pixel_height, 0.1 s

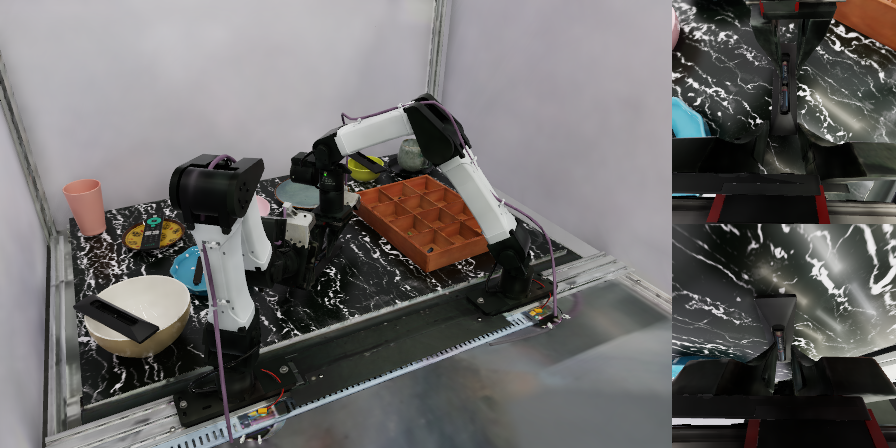R -27 671 1026, -1 100 -8, 91 -2 -42, 20. L -75 682 939, 37 46 81, 91 -1 -41, 43. Camera 705, 0 51 86, 100 0 0

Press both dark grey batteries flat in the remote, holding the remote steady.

R322244046501500503499 L303274023500500500487
